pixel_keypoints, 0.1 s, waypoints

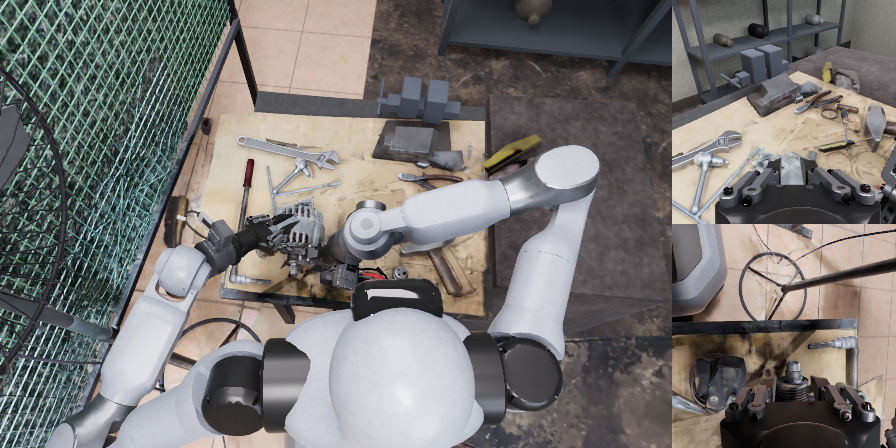R -74 103 1084, -48 29 83, -87 -25 -42, 40. L -100 -10 1067, 67 -34 67, 65 70 -30, 21. Camera 1161, -1 -38 -93

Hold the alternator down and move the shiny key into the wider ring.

R492548500481569501457561498 L418520500462501501453485499
